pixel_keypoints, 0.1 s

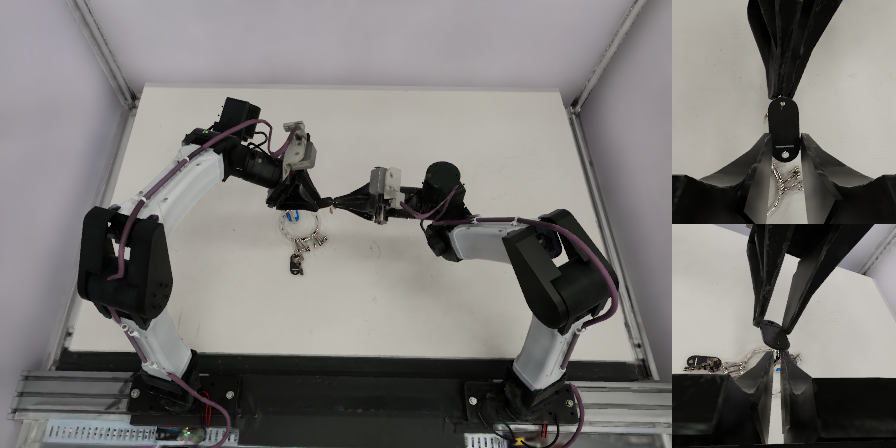R 6 -41 922, -100 -7 6, 8 -98 16, 2. L -40 -46 923, 89 30 33, -9 85 -51, 21. Camera 956, 0 -50 -87

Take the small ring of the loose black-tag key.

R568475497504474497505462496 L420433500479476499481453496
